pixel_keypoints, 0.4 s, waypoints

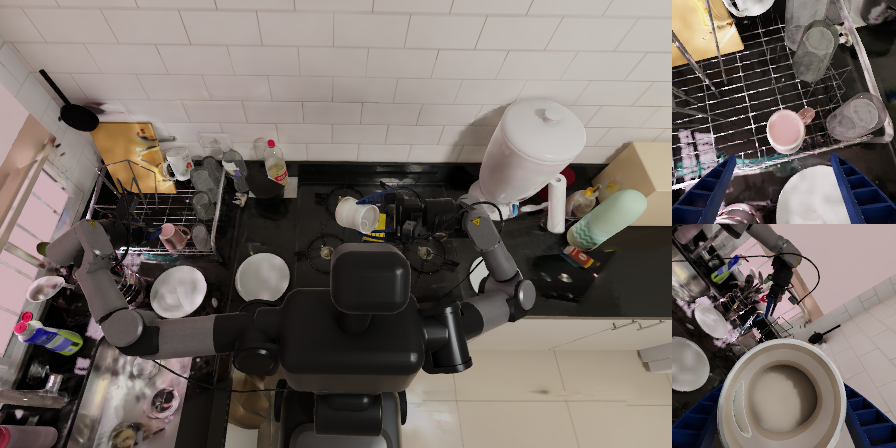R 69 -18 982, -100 3 9, -7 -88 -47, 83. L -595 11 1163, 11 -12 99, 97 20 -9, 80. Camera 1271, 2 -48 -88

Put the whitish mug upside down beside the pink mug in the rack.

R568490494523512487522475497 L287513500328510499297499500
